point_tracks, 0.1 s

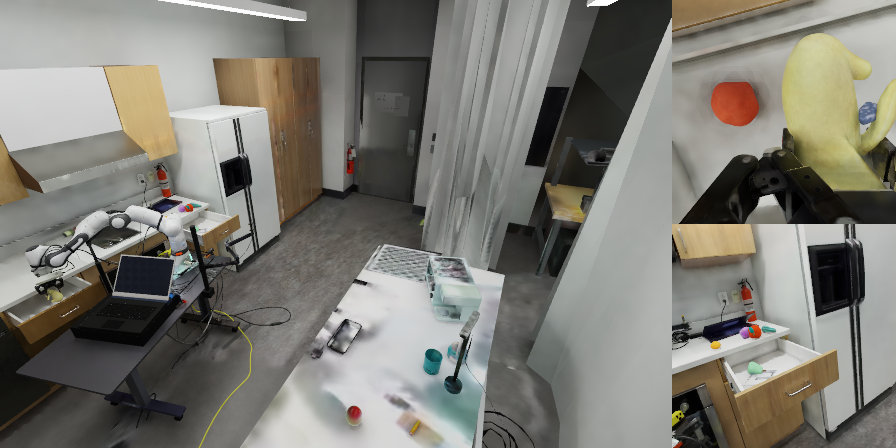R -1831 458 2043, 1 90 43, -64 33 -69, 56. Camera 1543, 0 -88 -48
0: (46.8, 279.1, 1.992)
1: (61.5, 291.6, 2.070)
2: (46.7, 297.3, 2.017)

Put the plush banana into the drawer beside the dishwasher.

0: (45.8, 282.9, 2.003)
1: (55.7, 296.9, 2.066)
2: (48.3, 299.5, 2.039)
